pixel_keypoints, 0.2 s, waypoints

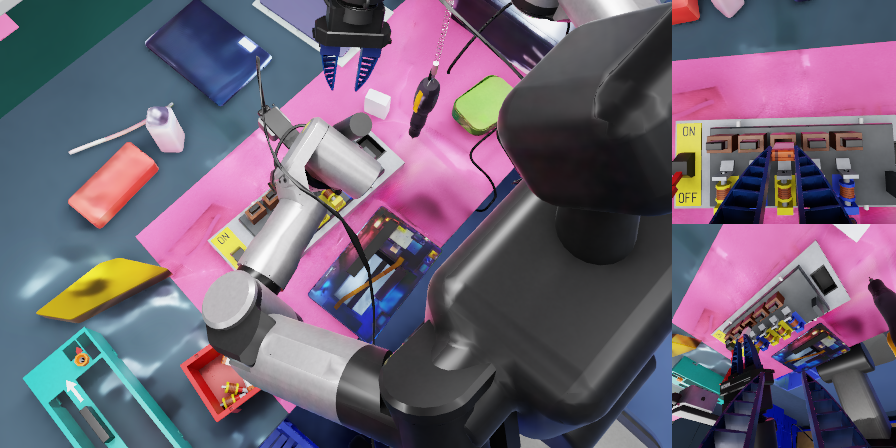R 16 -239 1012, -11 66 74, 99 1 14, 37. L -87 -99 1110, -31 -2 95, 73 -65 22, 22. Camera 1150, 0 -33 -94

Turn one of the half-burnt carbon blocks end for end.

R519197500492291500526293501 L470414499456416497449426501
